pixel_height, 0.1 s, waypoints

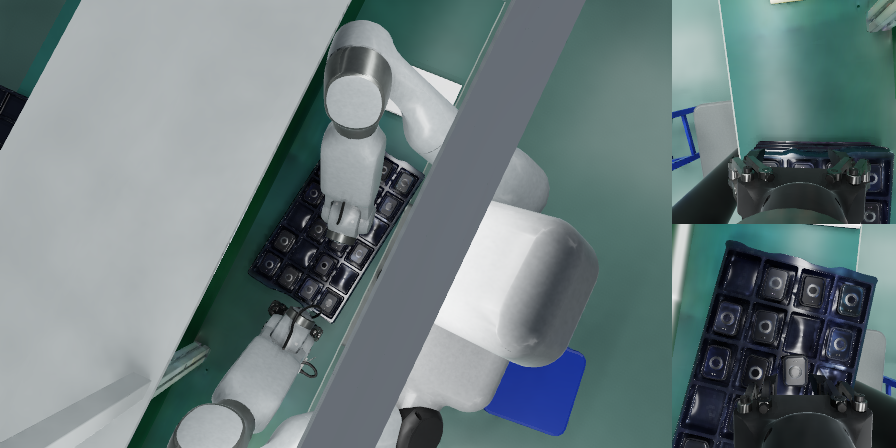R 48 1353 128, 6 99 11, 95 -3 -30, 45. L -93 1330 -129, 0 100 1, -85 -1 53, 89. Camera 1480, 0 100 7, 100 0 0

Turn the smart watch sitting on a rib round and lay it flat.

R356213127500501500499 L298318151499499500501
